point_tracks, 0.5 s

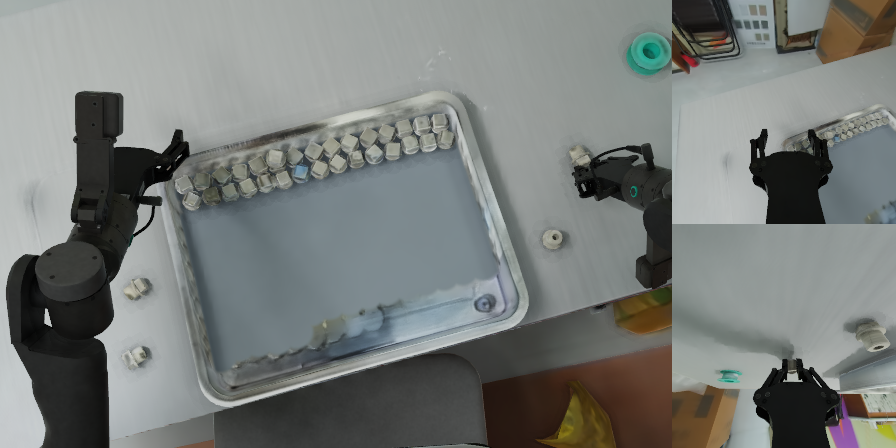R 348 -76 1156, -19 -23 95, -91 40 -9, 16. L -225 -104 980, 7 -64 76, 100 9 -1, 72. Camera 1134, 0 -22 -98
0: (634.2, 185.6, 1.041)
1: (599.4, 164.2, 1.157)
2: (576.4, 174.3, 1.154)
10: (116.8, 199.0, 0.889)
11: (183.5, 139.2, 0.980)
12: (105.3, 132.2, 0.981)

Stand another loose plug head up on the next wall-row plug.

0: (596.8, 150.7, 0.966)
1: (570.9, 147.6, 1.086)
2: (555.7, 149.7, 1.085)
